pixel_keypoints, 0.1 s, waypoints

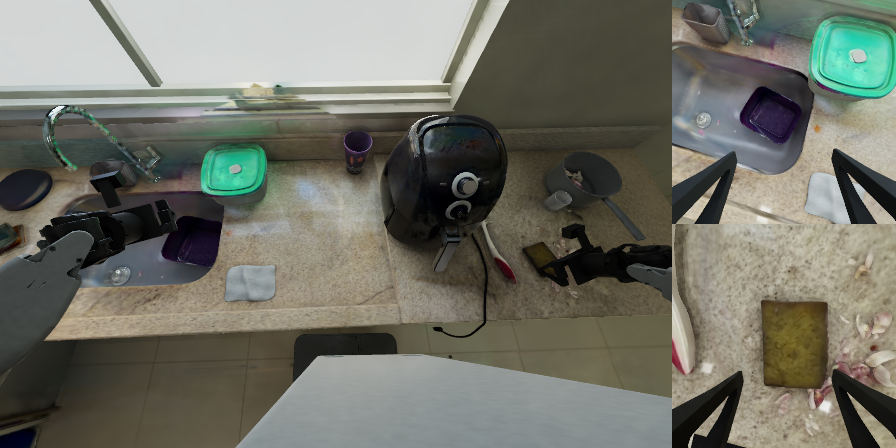R 614 115 712, -10 16 98, 94 -31 15, 85. L -414 -8 573, -19 -16 97, 95 -28 14, 89. Base. Head 0 65. Camera 736, 1 -41 -91

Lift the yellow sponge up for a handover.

R766561502705570503732552501 L283509500342485500291505500 B500500500
